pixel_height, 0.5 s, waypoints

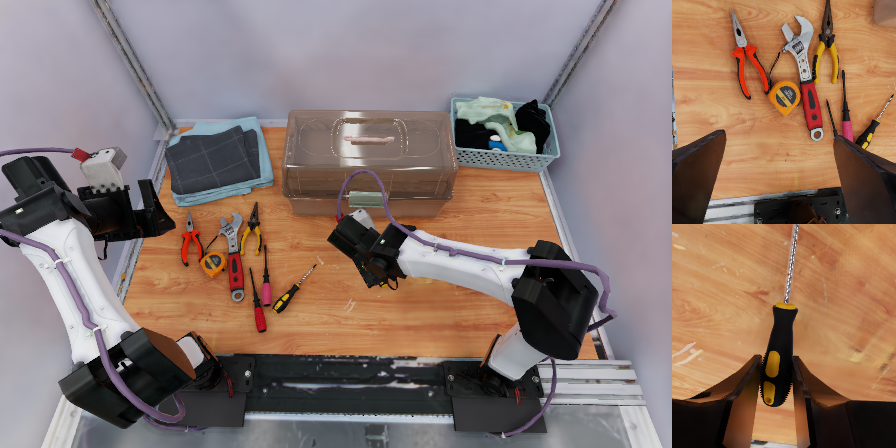R 85 785 329, 0 90 44, 87 -21 44, 25. L -373 610 358, 16 74 65, 98 -20 -1, 88. Camera 854, -1 86 50, 100 2 0

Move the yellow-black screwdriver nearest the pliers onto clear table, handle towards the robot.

R431283087513535515489 L150224245500500500500
